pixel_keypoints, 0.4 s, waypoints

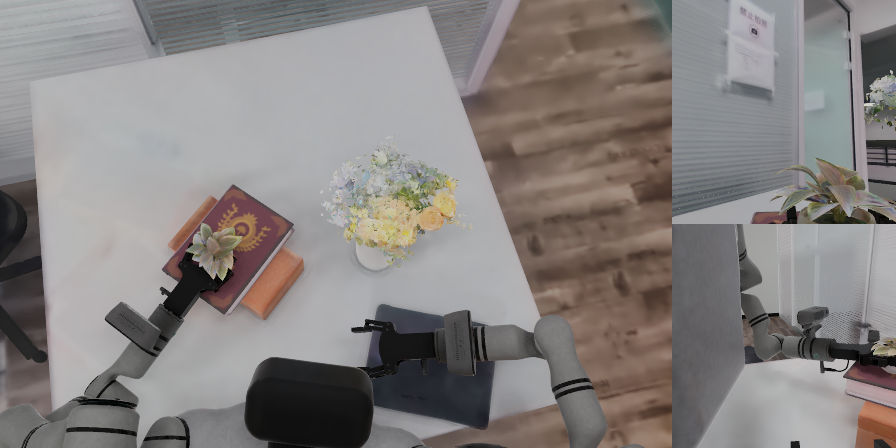R 44 222 1036, -95 11 31, 0 -94 35, 64. L -231 57 1126, 57 -80 18, 82 54 -19, 64. Camera 1234, 2 -35 -94

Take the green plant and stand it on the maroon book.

R592682500525725499524649501 L341622499399565501363528502
